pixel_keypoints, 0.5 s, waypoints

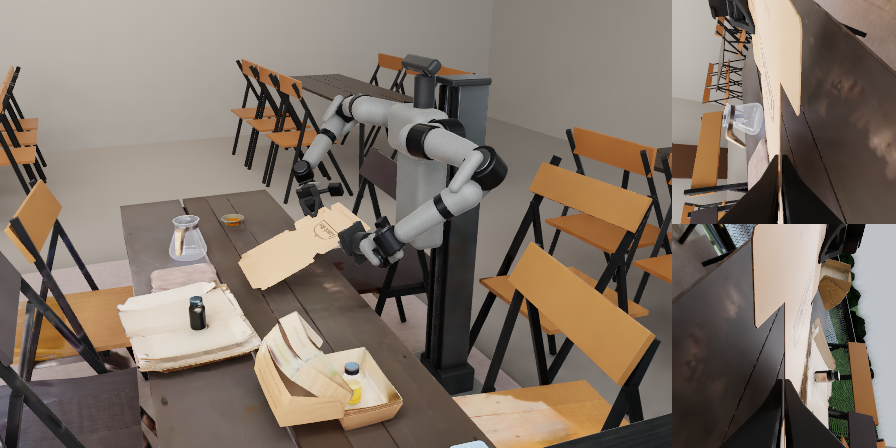R -67 -27 2024, 17 60 -78, -29 -73 -62, 1. L 16 49 1807, -51 -1 86, 43 86 26, 1. Camera 821, 0 -94 -34

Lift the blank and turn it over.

R473452499478486497477482500 L529527497506528497504522498
